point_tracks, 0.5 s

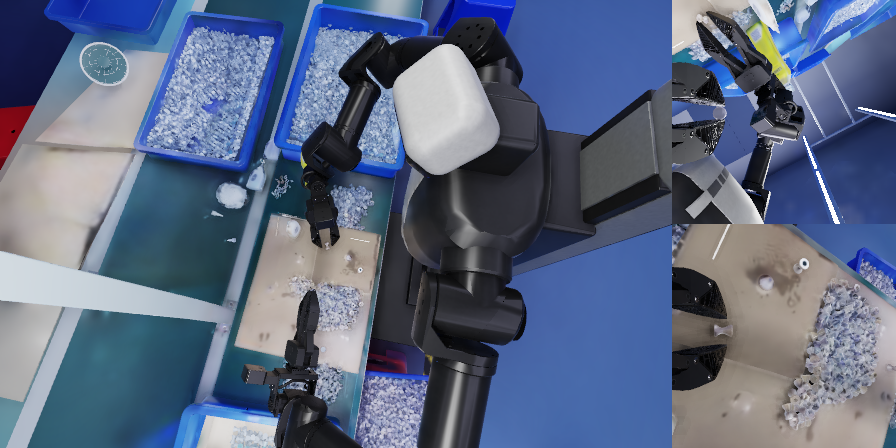R -30 61 1060, 9 74 67, -98 17 -6, 27. L -60 174 839, 16 -97 15, 45 -6 -89, 13. Camera 1047, 0 -30 -95
0: (322.0, 214.5, 0.979)
1: (333.9, 242.4, 1.061)
2: (318.9, 245.1, 1.058)
10: (302.9, 345.6, 0.820)
11: (314.2, 296.0, 0.824)
12: (309.0, 294.4, 0.853)

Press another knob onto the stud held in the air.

0: (322.1, 214.8, 0.979)
1: (329.7, 243.5, 1.060)
2: (323.3, 244.7, 1.059)
10: (290.2, 347.0, 0.820)
11: (307.5, 298.3, 0.844)
12: (302.2, 297.0, 0.858)
